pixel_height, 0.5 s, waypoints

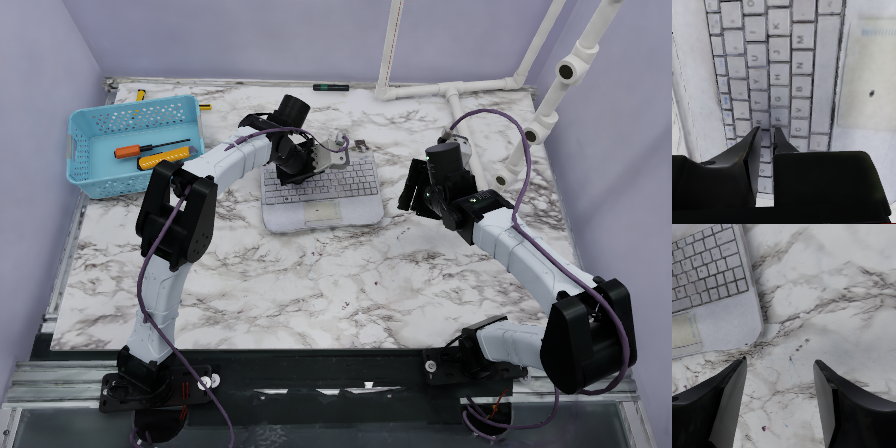R 199 831 519, -10 70 71, 97 23 -8, 55. L -44 915 624, 43 87 25, 15 20 -97, 12. Camera 964, 4 87 48, 100 -4 0

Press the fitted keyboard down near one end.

R396175130494497492477 L275176072504502497501
